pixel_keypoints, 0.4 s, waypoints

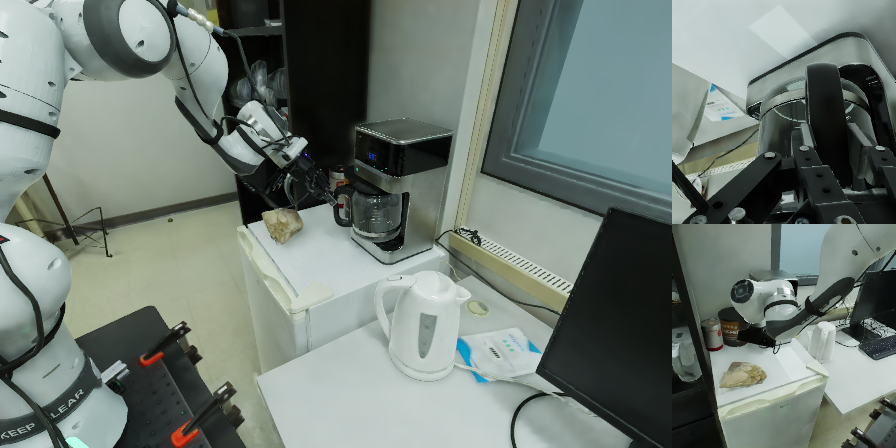R -7 -74 970, 69 67 28, 13 -50 86, 28. Camera 576, 0 -87 -50

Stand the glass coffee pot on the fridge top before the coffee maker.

R438426441469474453471470430
